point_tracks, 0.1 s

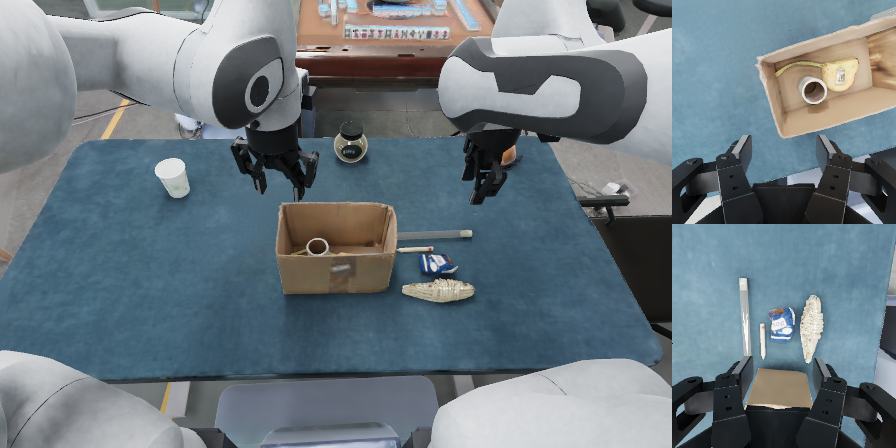R 242 -69 694, 1 63 78, 3 78 -63, 51. L -96 -60 668, -2 62 78, 96 22 -15, 56. Camera 779, 2 -62 -78
0: (493.9, 129.8, 0.600)
1: (468.4, 171.1, 0.716)
2: (478.3, 200.0, 0.672)
10: (272.1, 132.2, 0.574)
11: (301.0, 193.6, 0.662)
12: (259.0, 184.4, 0.674)

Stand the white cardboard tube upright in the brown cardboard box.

0: (494.0, 129.9, 0.600)
1: (468.4, 171.2, 0.716)
2: (478.3, 200.1, 0.672)
10: (272.8, 133.7, 0.575)
11: (301.8, 194.9, 0.663)
12: (259.9, 185.8, 0.675)
